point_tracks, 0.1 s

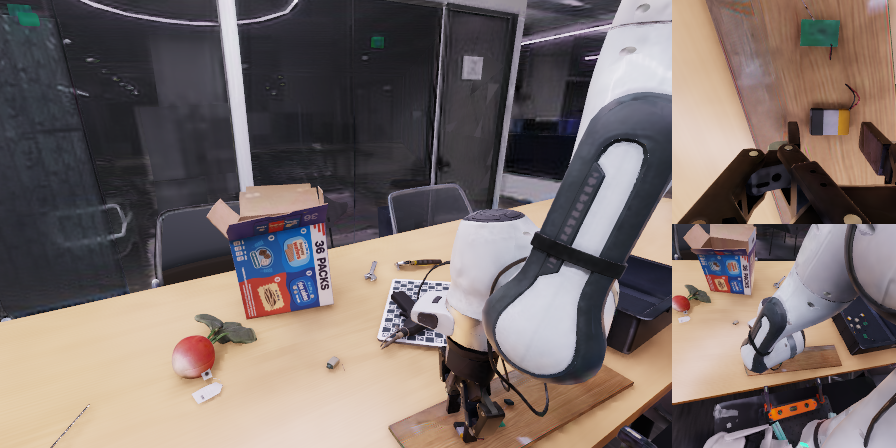R 201 314 522, 2 94 33, 16 32 -93, 50. Camera 506, -2 -95 -32
0: (470.3, 360.0, 0.482)
1: (451.1, 402.8, 0.554)
2: (473.9, 441.4, 0.489)

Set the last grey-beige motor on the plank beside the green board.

0: (458.2, 332.2, 0.479)
1: (440.6, 378.9, 0.551)
2: (465.6, 413.9, 0.487)
